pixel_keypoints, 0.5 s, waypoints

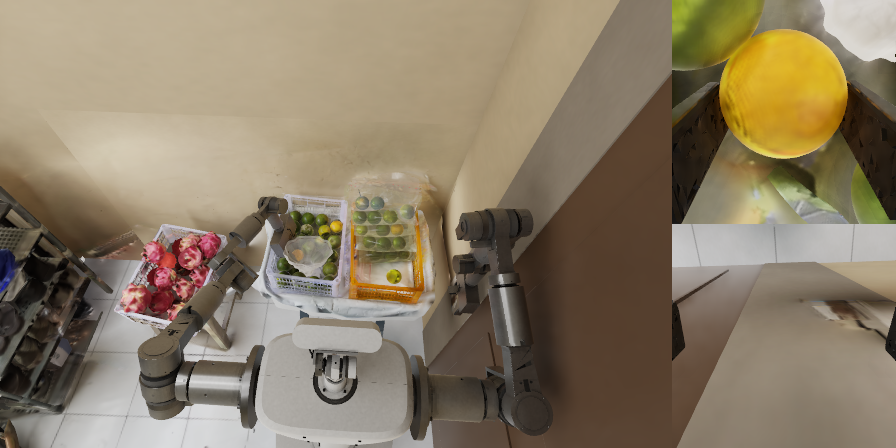R 456 288 1397, 0 54 84, 9 -84 54, 94. L -176 133 1617, 30 66 69, -17 75 -65, 51. Camera 1447, 1 -57 -82

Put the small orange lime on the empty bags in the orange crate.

R629595500 L448491466456525478460509470
